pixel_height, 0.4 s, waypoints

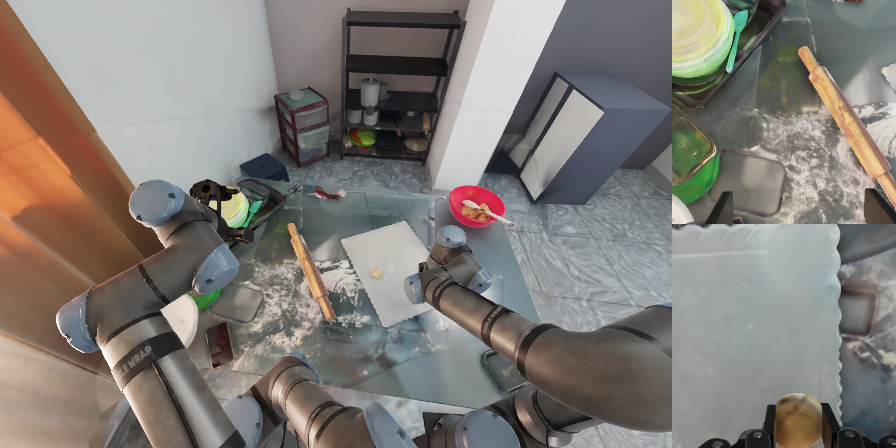R 329 913 502, 1 100 0, 31 0 -95, 33. L -279 565 458, 1 88 47, 100 1 -4, 87. Camera 992, 0 74 67, 100 0 0

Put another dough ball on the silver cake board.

R395275042500500500501
